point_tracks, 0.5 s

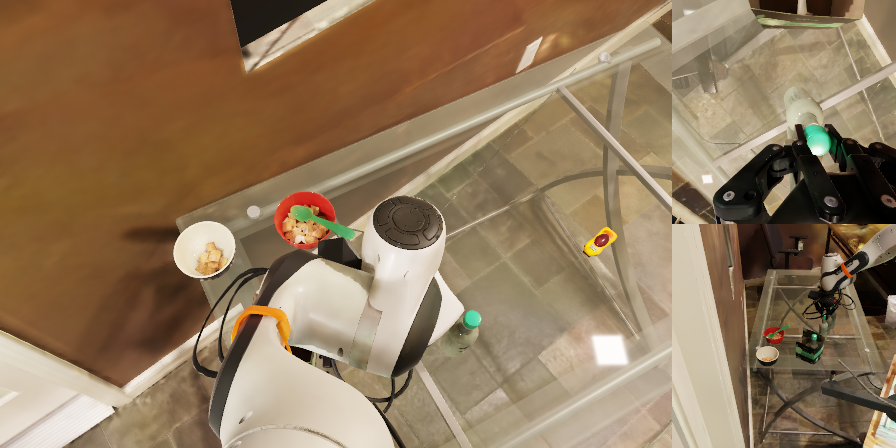R 79 150 824, 1 46 89, 4 -89 46, 26. Camera 958, -1 -45 -89
0: (393.1, 294.4, 0.717)
1: (386.5, 335.0, 0.814)
2: (386.4, 306.1, 0.835)

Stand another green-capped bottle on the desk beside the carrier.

0: (392.5, 294.9, 0.719)
1: (385.3, 341.9, 0.811)
2: (385.2, 300.0, 0.841)
